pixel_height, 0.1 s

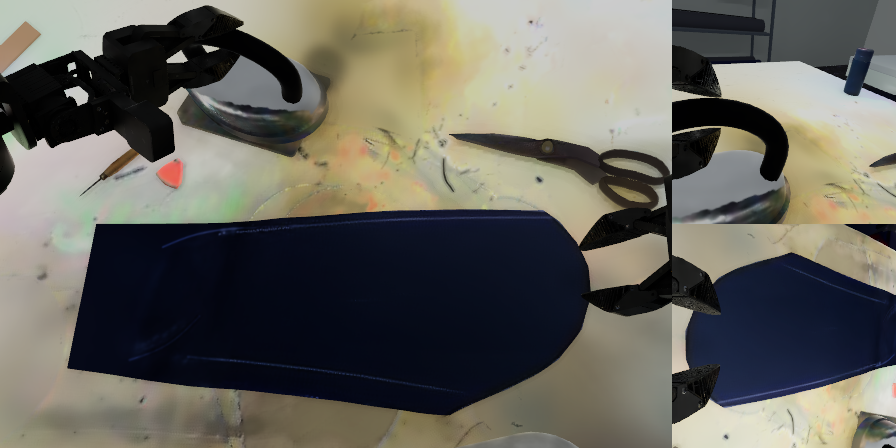R 179 773 214, -64 77 4, 6 0 100, 51. L -223 696 509, 67 47 58, -22 87 -44, 31. Camera 849, -13 93 34, 99 14 0

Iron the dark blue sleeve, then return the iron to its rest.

R588271075500500500499 L235035153499499500529
